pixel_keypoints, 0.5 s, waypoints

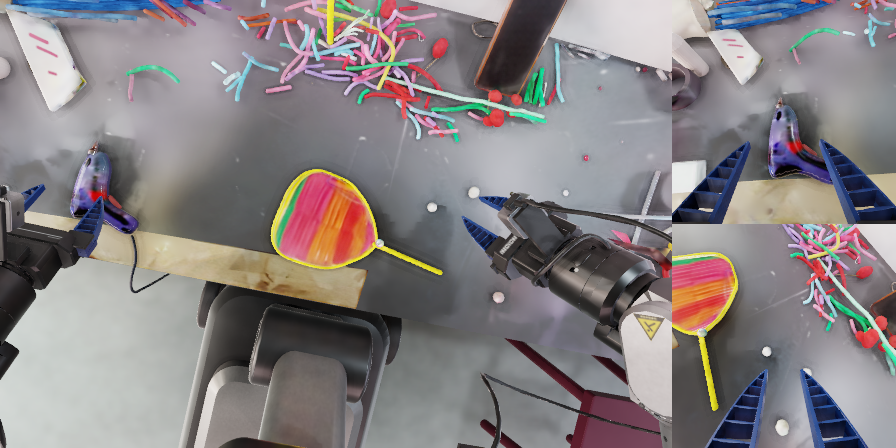R 227 -18 629, -46 -44 77, 67 -74 -2, 37. L -401 -36 593, 9 -70 70, 97 21 9, 81. Camera 699, 8 6 -99

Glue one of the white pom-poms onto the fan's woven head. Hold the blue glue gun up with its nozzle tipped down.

R690520515617500520636460521 L183556500268475500202454501
